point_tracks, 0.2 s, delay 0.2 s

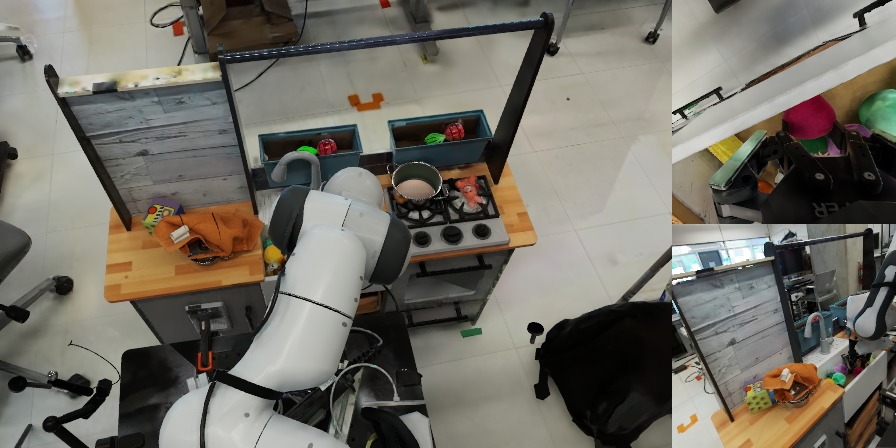R -8 96 1512, -3 51 86, -95 -27 13, 53. Camera 1271, 0 -54 -84
0: (334.3, 237.9, 1.409)
1: (346.1, 263.3, 1.508)
2: (320.3, 255.8, 1.517)

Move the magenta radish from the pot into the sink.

0: (336.2, 237.5, 1.409)
1: (341.8, 260.7, 1.510)
2: (330.1, 257.1, 1.515)
